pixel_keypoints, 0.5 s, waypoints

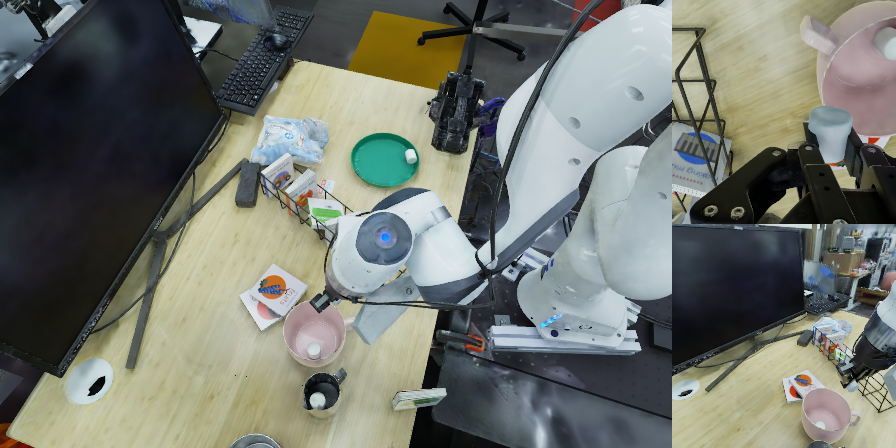R -5 134 879, -19 34 92, -73 58 -37, 24. Camera 972, 0 -52 -85

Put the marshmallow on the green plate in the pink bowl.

R495624484492628487473655483
